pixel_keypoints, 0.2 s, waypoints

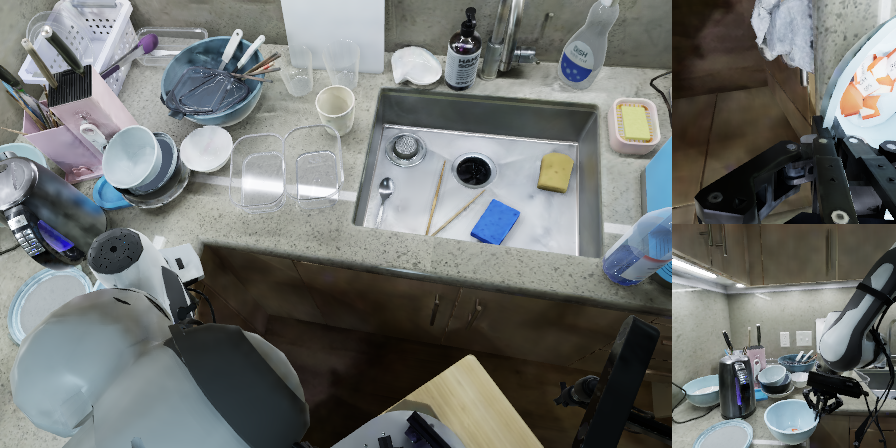R -322 162 951, -8 38 92, -95 -30 4, 5. Camera 964, -11 -43 -89

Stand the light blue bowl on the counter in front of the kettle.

R317589510336614509327610508
